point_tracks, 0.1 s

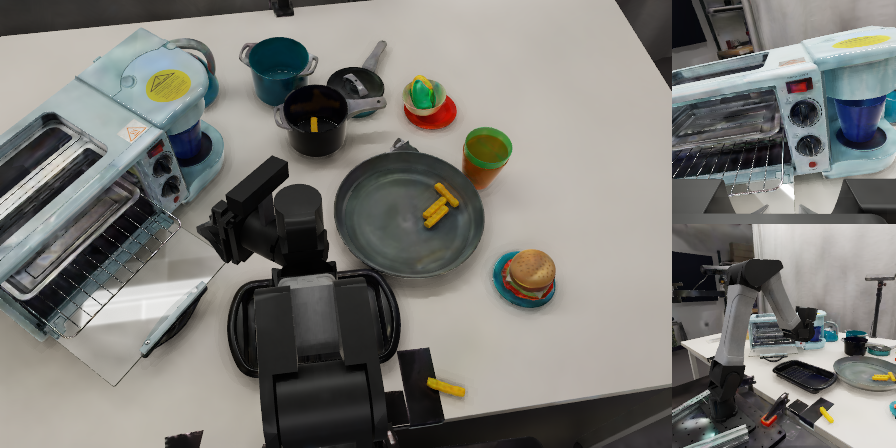R -185 4 832, -84 -38 39, 55 -59 59, 25. Camera 830, 1 -52 -86
0: (274.9, 259.4, 0.784)
1: (199.3, 235.8, 0.818)
2: (220.0, 217.6, 0.845)

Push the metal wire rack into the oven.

0: (243.1, 301.7, 0.732)
1: (176.4, 271.0, 0.787)
2: (190.6, 258.0, 0.800)
